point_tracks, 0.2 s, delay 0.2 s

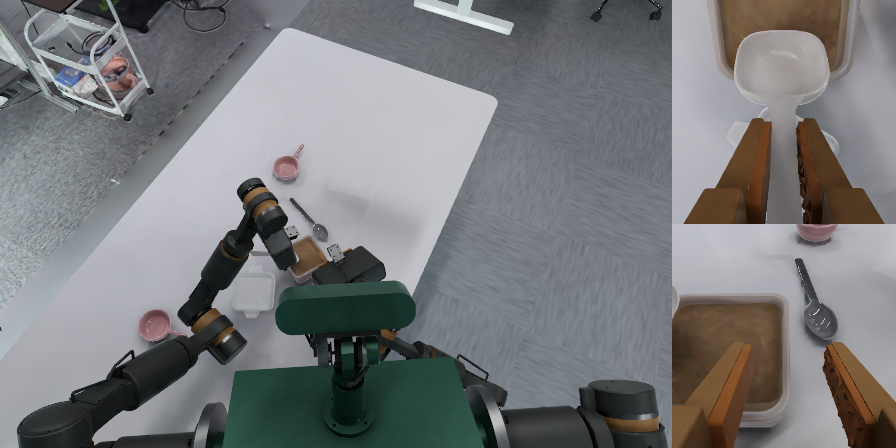R -20 71 1117, -46 -41 79, 85 -45 27, 27. L -132 68 1074, 7 46 89, 52 74 -42, 9. Camera 1094, 0 -50 -87
0: (351.8, 278.4, 1.023)
1: (319.1, 257.9, 1.111)
2: (335.9, 248.8, 1.124)
10: (269.2, 230.1, 0.967)
11: (282.3, 258.0, 1.068)
12: (276.5, 248.4, 1.080)

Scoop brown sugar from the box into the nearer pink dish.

0: (348.5, 280.3, 1.051)
1: (318.5, 259.5, 1.140)
2: (332.5, 252.0, 1.151)
10: (269.1, 230.2, 0.967)
11: (281.4, 256.5, 1.069)
12: (277.4, 249.9, 1.078)
